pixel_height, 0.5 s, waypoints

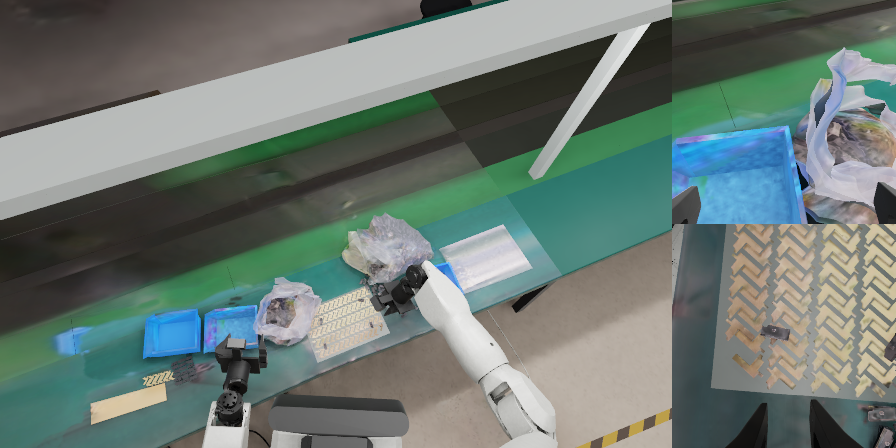R 171 1367 460, -40 89 -20, -45 0 89, 22. L -236 1257 341, 2 38 92, 100 1 -3, 89. Camera 1430, 1 87 49, 100 -1 0

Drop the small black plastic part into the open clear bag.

R405306063503487497501 L246338174500500500499
